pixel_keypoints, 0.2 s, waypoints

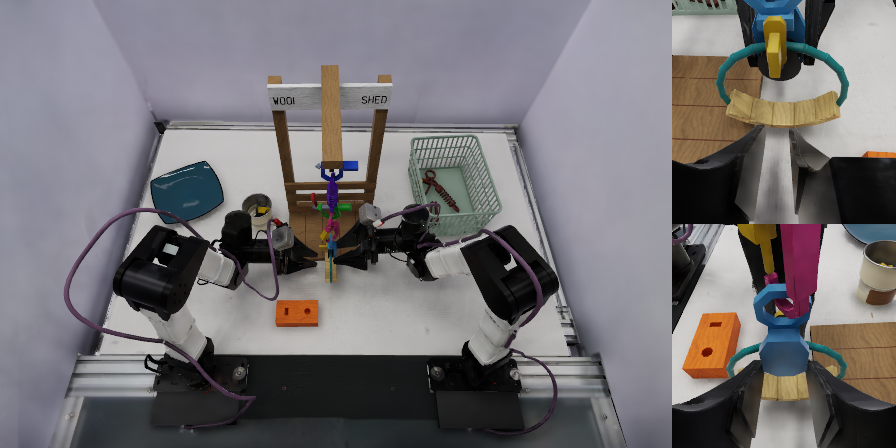R 6 65 935, -100 6 5, -3 -83 56, 33. L -57 84 966, 99 2 15, 6 85 -52, 19. Camera 956, 1 -51 -86

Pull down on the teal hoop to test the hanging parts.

R554536500503547510502536490 L435552504485564502484540506
